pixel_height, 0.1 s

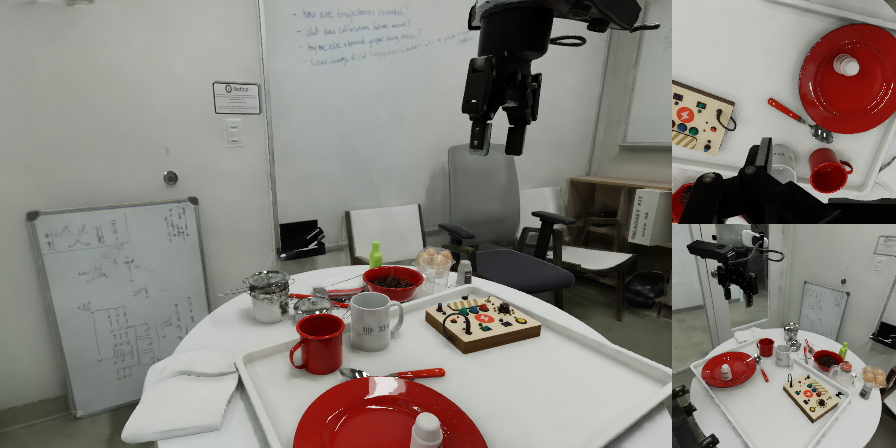R 201 30 452, -5 100 -1, -76 -5 -65, 89. Camera 429, -1 24 97, 100 2 0

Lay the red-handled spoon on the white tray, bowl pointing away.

R492166387500495500460
